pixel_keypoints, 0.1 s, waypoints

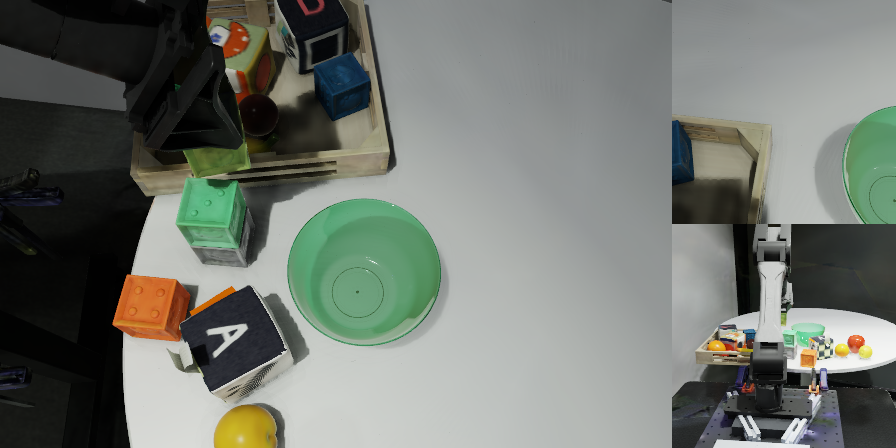R -100 -96 446, 75 13 65, 22 87 -43, 50. Camera 543, -1 -43 -90

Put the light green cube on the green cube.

R210288448372353411368398447
